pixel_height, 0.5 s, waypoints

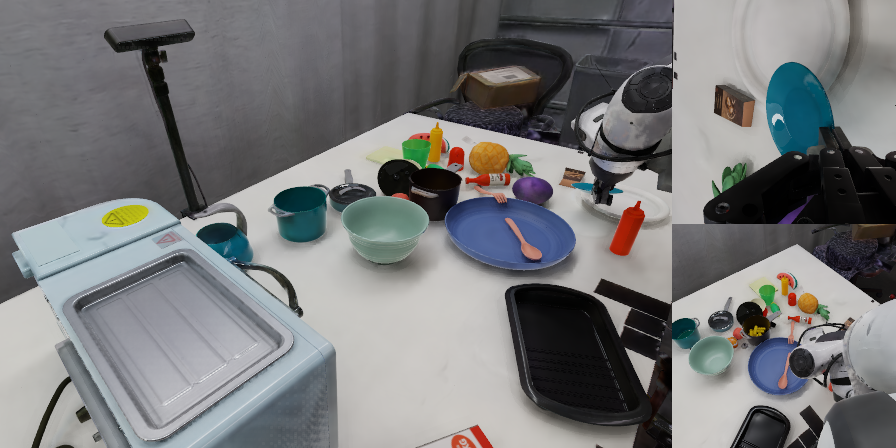R 533 424 773, 32 76 57, -30 65 -70, 4. Camera 512, -1 54 84, 100 3 0

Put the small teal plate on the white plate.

R625194058503505504496
